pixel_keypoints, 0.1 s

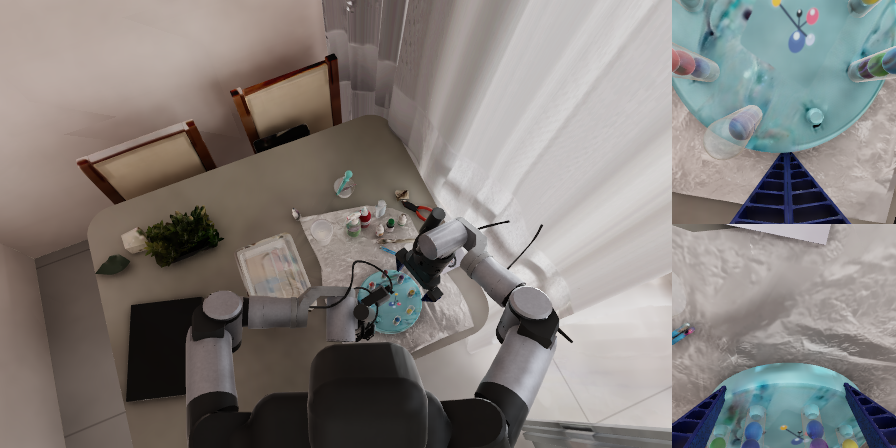R 219 176 1322, -12 47 88, 59 74 -32, 103. L 76 274 1286, 27 23 93, 58 73 -35, 2. Camera 1330, -2 -37 -93

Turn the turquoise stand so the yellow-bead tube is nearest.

R586574494561569495583624493 L516631502530642500524628502
